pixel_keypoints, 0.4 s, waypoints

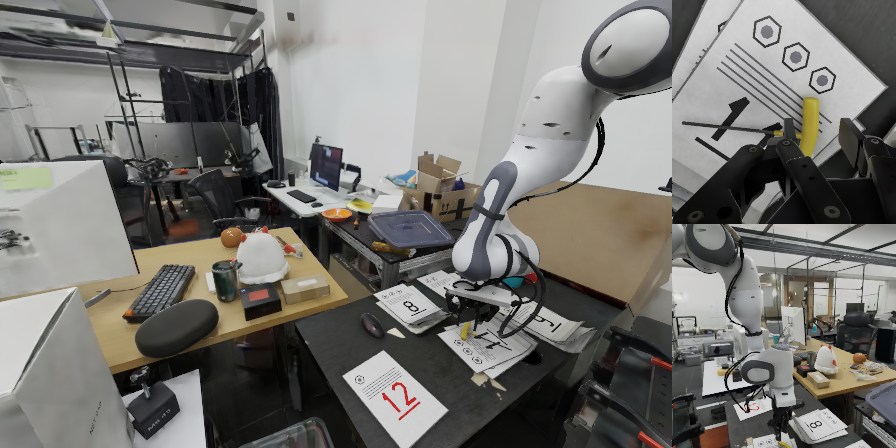R 381 291 789, 1 93 36, -88 -16 45, 40. Camera 615, 0 -93 -36

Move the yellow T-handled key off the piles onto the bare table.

R634613522636667525618658519
